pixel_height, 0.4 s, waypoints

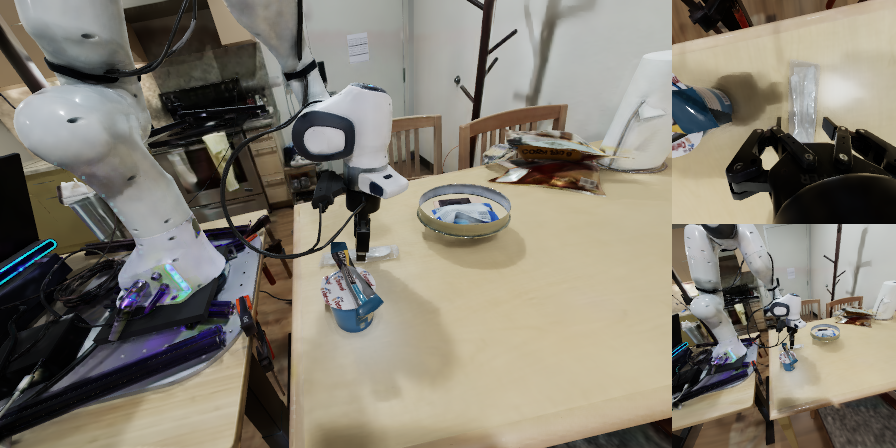R -6 390 481, -16 99 -2, 5 2 100, 72. Camera 417, -9 54 84, 99 17 0

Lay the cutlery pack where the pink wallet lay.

R362254010502501501501
